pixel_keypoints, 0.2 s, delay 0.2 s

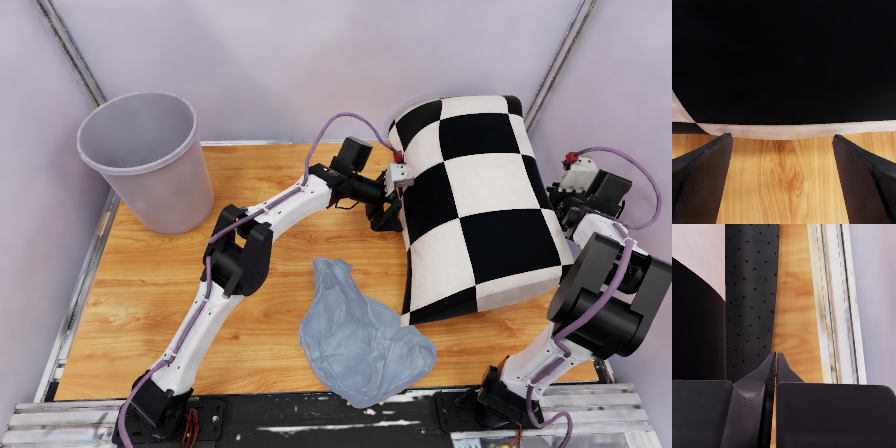R 480 -26 945, 4 -32 95, 100 6 -3, 0. L 150 -24 975, 89 28 37, -1 80 -59, 71. Camera 868, 1 -57 -82

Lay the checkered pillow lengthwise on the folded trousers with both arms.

R732510499702483499711484499 L524467503568511501566469497
